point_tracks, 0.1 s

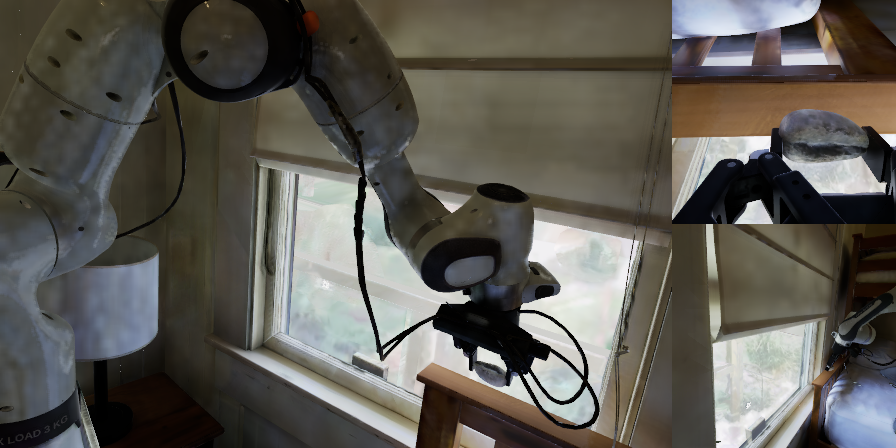R 267 255 775, 12 87 48, -79 -21 58, 59. Camera 560, 9 -97 -22
0: (494.3, 318.3, 0.717)
1: (514.0, 381.2, 0.752)
2: (468.7, 362.6, 0.798)

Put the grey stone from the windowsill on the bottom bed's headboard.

0: (493.6, 318.1, 0.719)
1: (501.6, 376.1, 0.766)
2: (479.3, 367.1, 0.788)
